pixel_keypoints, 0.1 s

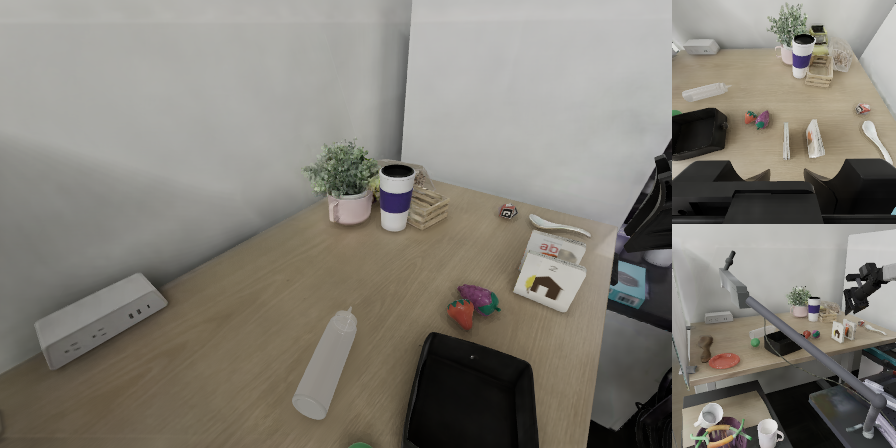R 446 21 443, -56 32 76, 63 -43 65, 50. Camera 450, -4 -85 -53

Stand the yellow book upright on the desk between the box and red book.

R896478496799537501798507494
